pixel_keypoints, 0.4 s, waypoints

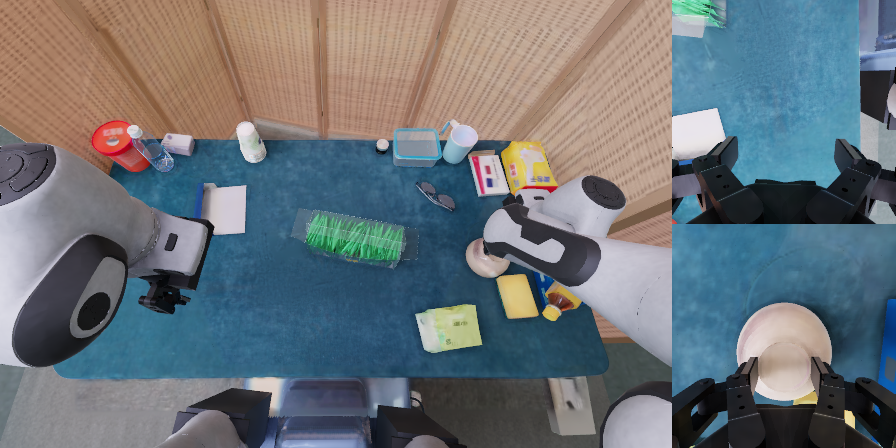R 426 68 790, -1 37 93, 100 1 1, 46. L -254 86 531, -1 38 92, -12 92 -38, 85. Camera 829, 1 -37 -93

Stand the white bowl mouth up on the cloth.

R700506449664531457675531456
